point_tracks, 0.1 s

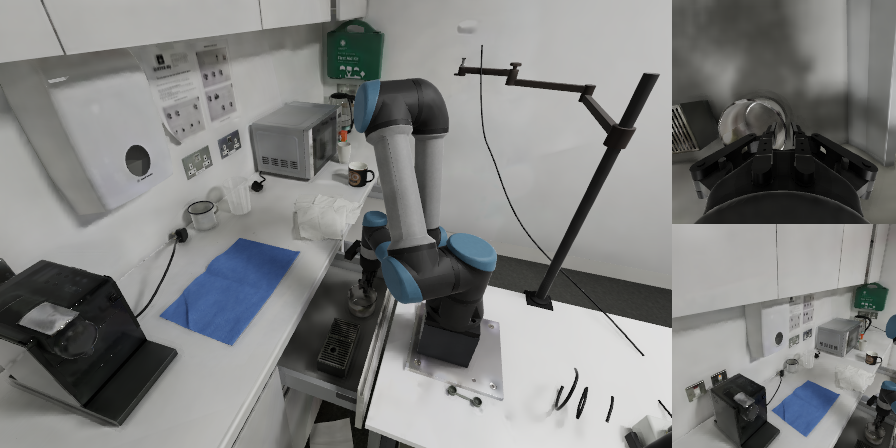R 115 229 1136, -3 85 53, 49 -45 75, 22. Camera 707, 0 -82 -58
0: (370.6, 261.3, 1.073)
1: (365.3, 291.1, 1.120)
2: (370.2, 284.1, 1.152)

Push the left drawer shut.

0: (372.0, 244.6, 1.039)
1: (366.5, 276.0, 1.087)
2: (371.5, 269.2, 1.118)
